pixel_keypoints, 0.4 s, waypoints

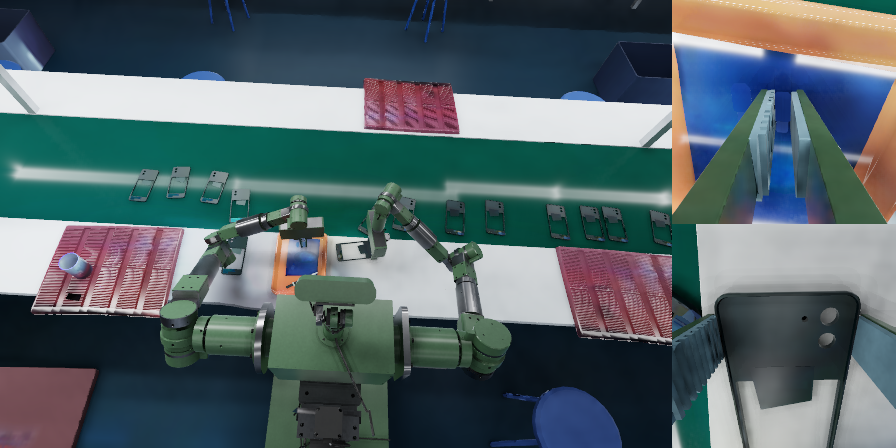R 139 91 1376, -2 50 86, 11 86 -50, 74. L -122 73 1370, -2 50 87, 100 -7 6, 10. Camera 1247, 2 -50 -87

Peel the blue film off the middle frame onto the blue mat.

R540513500534522497538549503 L466506504474529504462530503
